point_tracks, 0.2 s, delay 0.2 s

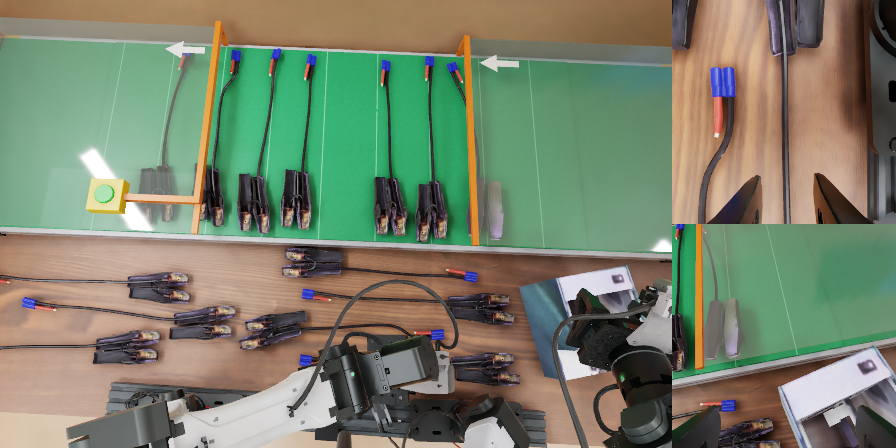R 364 107 575, 17 -56 81, 97 23 -4, 66. L 121 244 739, 48 22 85, 0 97 -25, 26. Camera 858, 2 -25 -97
0: (645.8, 381.0, 0.478)
1: (576.6, 296.2, 0.577)
2: (641.4, 311.8, 0.573)
10: (378.9, 371.1, 0.637)
11: (407.2, 380.4, 0.733)
12: (406.2, 352.1, 0.744)

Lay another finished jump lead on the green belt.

0: (645.9, 381.1, 0.478)
1: (576.7, 296.2, 0.577)
2: (641.5, 311.7, 0.573)
10: (379.8, 369.6, 0.655)
11: (407.1, 377.7, 0.752)
12: (405.6, 350.4, 0.764)
